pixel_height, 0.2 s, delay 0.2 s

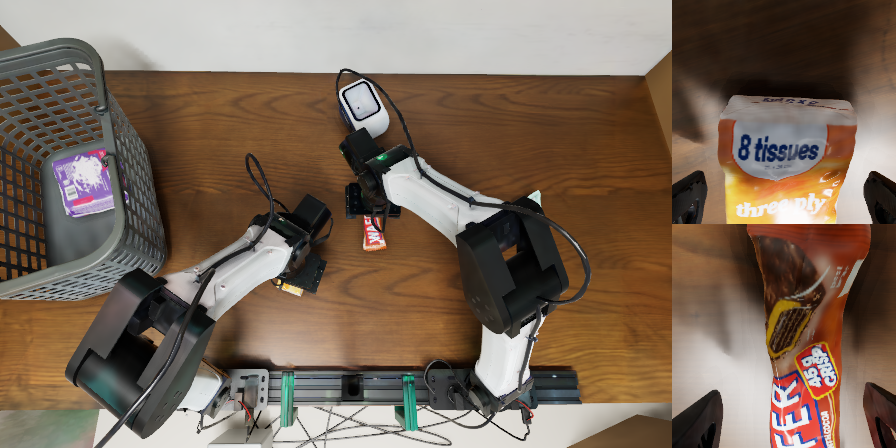R 84 752 301, -1 99 14, 100 0 3, 67. L -77 755 156, -1 100 -1, 95 0 -31, 76. Camera 789, 1 94 33, 100 -1 0

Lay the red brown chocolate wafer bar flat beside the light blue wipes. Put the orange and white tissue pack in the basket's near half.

R371215016497501498499 L295276019500501501499
